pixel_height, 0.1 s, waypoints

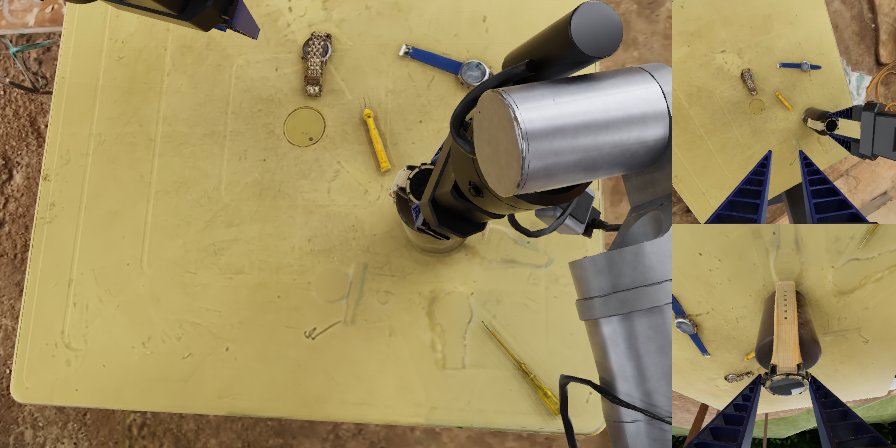R -46 730 220, -34 93 15, -39 0 -92, 49. L -187 549 310, 30 94 14, 89 -22 -41, 31. Camera 855, -18 95 24, 98 19 0

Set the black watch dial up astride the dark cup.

R430188121500499500521 L236024306500500500501
